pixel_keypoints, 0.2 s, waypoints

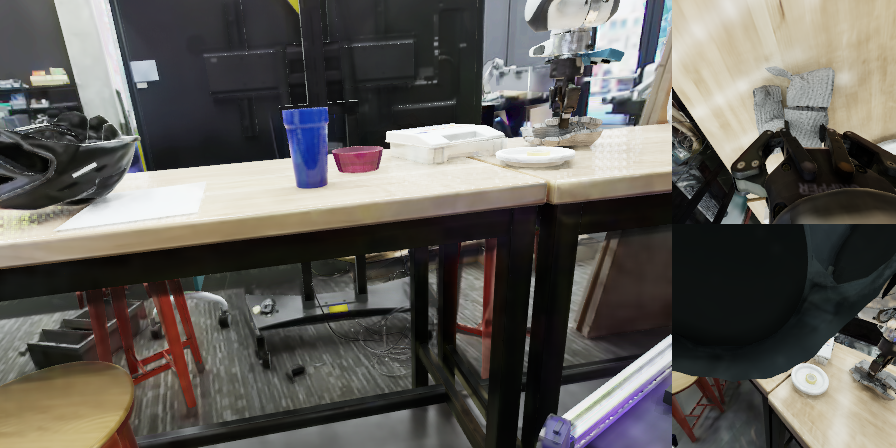R 587 -263 1036, 7 94 32, -15 33 -93, 48. Camera 168, -7 -95 -31

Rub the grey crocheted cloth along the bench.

R757281494750353476754355511
